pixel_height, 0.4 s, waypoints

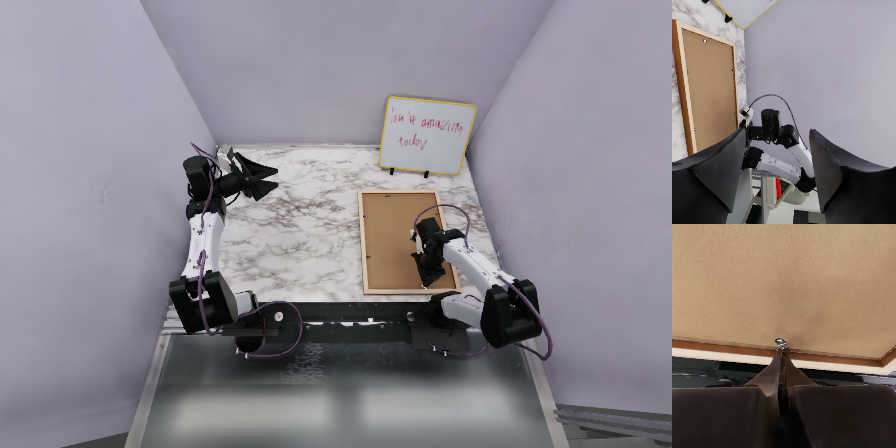R 310 921 299, -1 100 0, 98 1 17, 0. L -177 633 515, 78 12 61, 13 -99 2, 60. Camera 959, 1 87 49, 100 -1 0

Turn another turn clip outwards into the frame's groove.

R424283030500500499500 L272177326500500500501
